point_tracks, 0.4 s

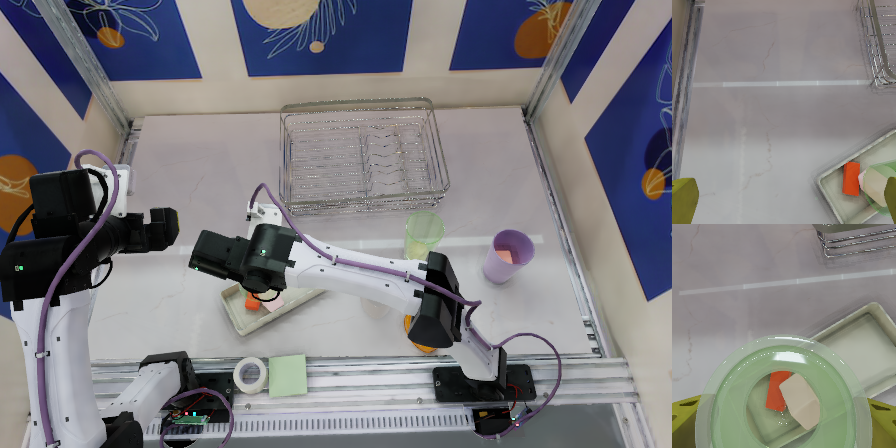R -141 55 844, -13 -11 99, 99 7 14, 66. L -329 -5 739, 1 -21 98, 100 -2 -2, 92. Camera 968, -2 -50 -86
0: (259.6, 265.6, 0.726)
1: (238.9, 251.5, 0.838)
2: (284.7, 254.5, 0.850)
10: (100.0, 238.6, 0.621)
11: (171.8, 220.3, 0.738)
12: (104.7, 221.9, 0.740)

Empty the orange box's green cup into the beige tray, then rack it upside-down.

0: (263.1, 262.1, 0.725)
1: (257.3, 244.3, 0.841)
2: (281.2, 245.1, 0.844)
10: (100.0, 238.6, 0.621)
11: (172.0, 220.3, 0.738)
12: (104.6, 222.0, 0.740)
